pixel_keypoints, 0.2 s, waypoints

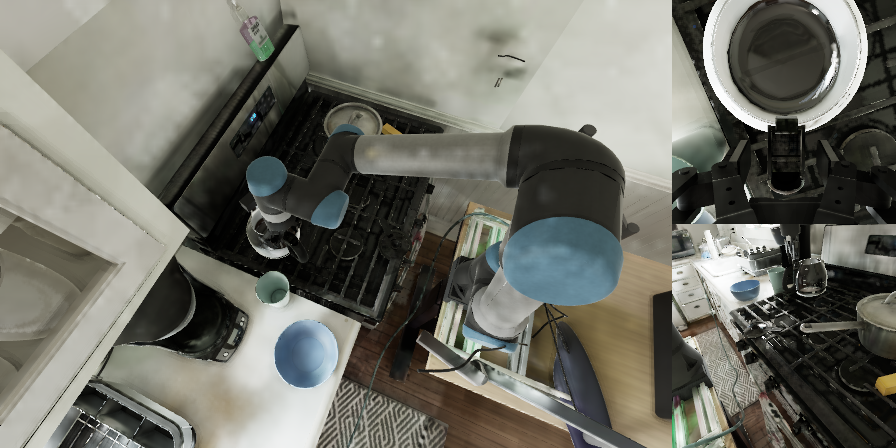R -132 30 862, 0 42 91, 66 -68 32, 50. Camera 967, 0 -43 -90

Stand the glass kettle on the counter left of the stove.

R445491515443533513461506512
